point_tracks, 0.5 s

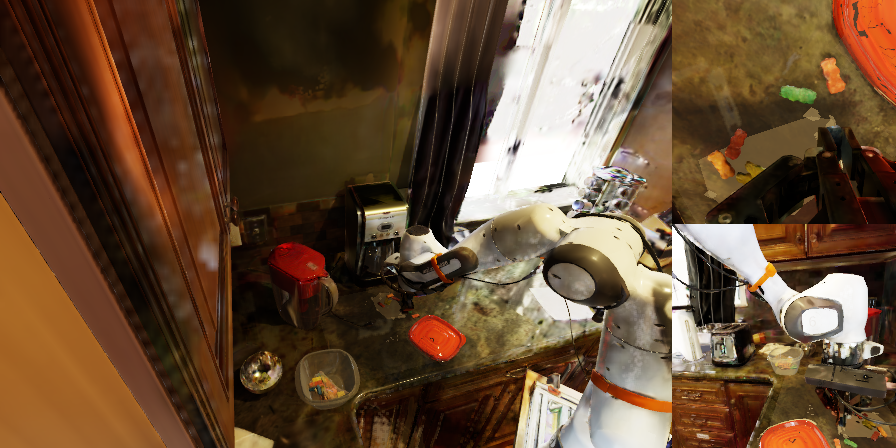R 241 299 1139, 0 83 56, -2 56 -83, 10. Camera 922, 0 -83 -56
0: (408.5, 284.1, 1.072)
1: (403.6, 305.5, 1.152)
2: (404.9, 312.1, 1.127)

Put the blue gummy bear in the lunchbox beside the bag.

0: (410.2, 266.9, 1.024)
1: (405.0, 291.4, 1.099)
2: (406.1, 295.8, 1.083)
